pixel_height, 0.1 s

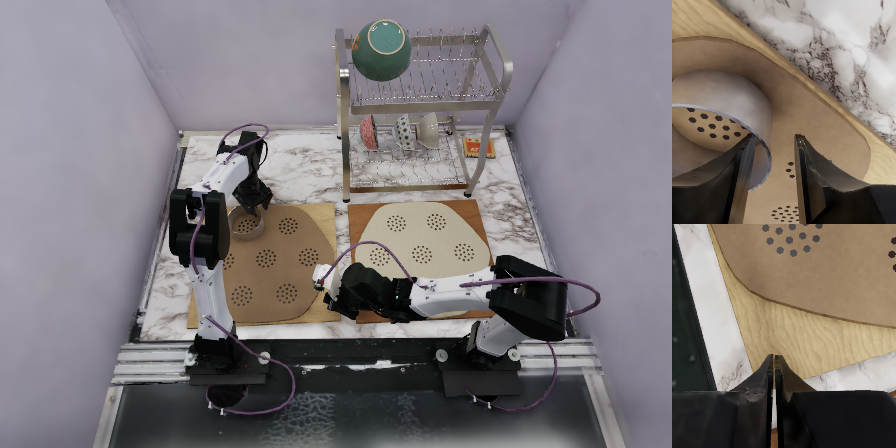R -17 916 285, -75 63 18, 24 0 97, 0. L -230 915 577, -15 97 18, 74 -1 67, 34. Camera 972, 0 87 50, 100 0 0

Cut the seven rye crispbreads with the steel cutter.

R331306056500500500500 L259211055495500500499
